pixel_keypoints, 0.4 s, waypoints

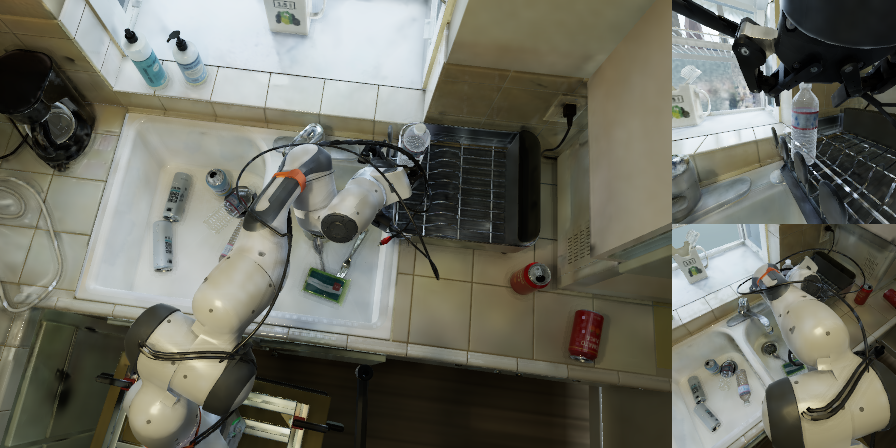R 155 -171 1174, 43 -52 73, 84 53 -12, 88. Camera 1289, 0 -29 -96

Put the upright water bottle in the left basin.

R551432507553382506588414504
